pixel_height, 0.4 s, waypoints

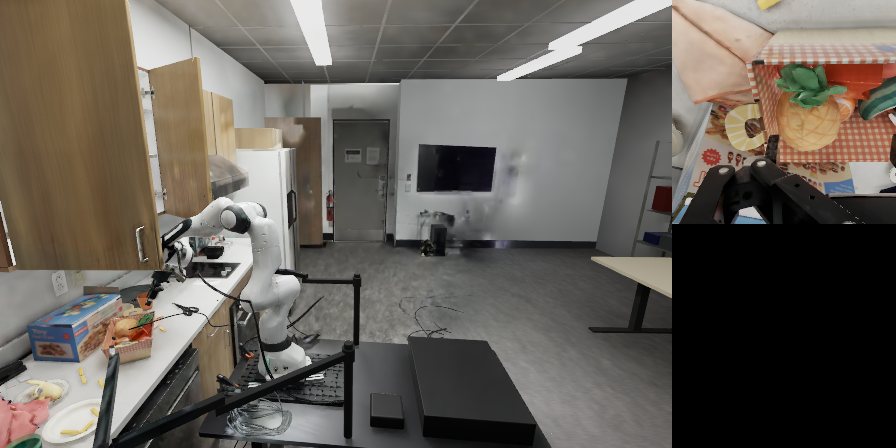R -863 703 1410, -44 87 -22, 44 0 -90, 81. Camera 887, 0 23 97, 100 0 0

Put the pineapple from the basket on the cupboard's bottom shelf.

R147318098499500501501
